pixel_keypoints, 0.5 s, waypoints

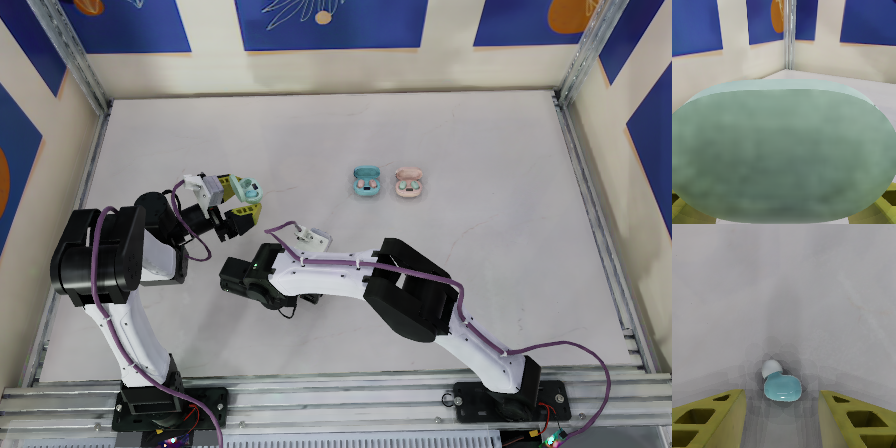R -43 91 1027, 33 -14 93, 89 38 -26, 37. L -168 -55 988, 87 -43 25, 50 74 -46, 58. Camera 959, -2 -51 -86

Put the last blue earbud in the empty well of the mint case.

R456586516468557514494578512 L358497500422477502408441497
